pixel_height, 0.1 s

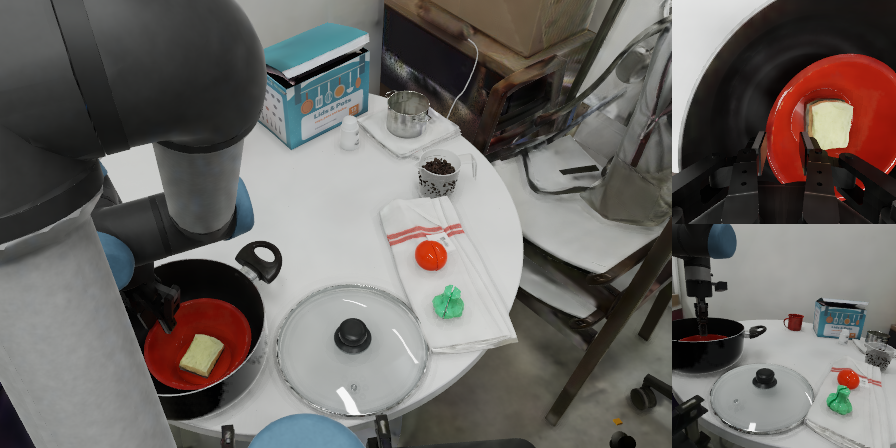R -275 769 529, 17 98 -7, 92 -18 -34, 30. Camera 851, 0 72 69, 100 0 0

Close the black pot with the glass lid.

R168300129502500502501
